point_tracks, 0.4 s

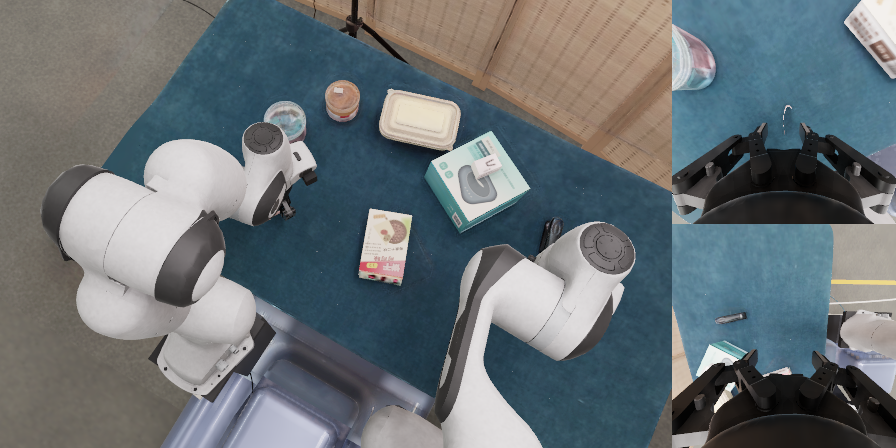R 335 126 1034, 1 30 95, -53 81 -25, 85. L -129 -51 1340, -1 30 95, 49 83 -26, 51. Camera 1341, 0 -29 -96
0: (550.3, 282.2, 0.920)
1: (540.6, 271.2, 1.047)
2: (513.4, 321.5, 1.021)
10: (274.4, 182.0, 1.226)
11: (286.5, 214.5, 1.331)
12: (272.1, 189.0, 1.349)

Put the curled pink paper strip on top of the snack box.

10: (274.6, 185.4, 1.241)
11: (286.5, 217.3, 1.346)
12: (272.2, 191.9, 1.364)
